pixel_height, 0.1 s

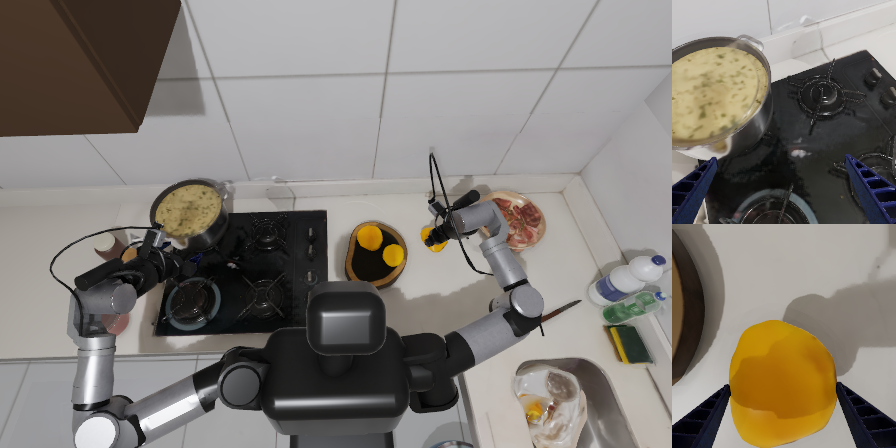R 346 1139 604, -19 93 32, 87 1 49, 84. L -445 932 459, 26 59 76, 94 2 -34, 103. Camera 1214, -1 86 50, 100 1 0

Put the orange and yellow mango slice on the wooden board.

R424239096501499500499
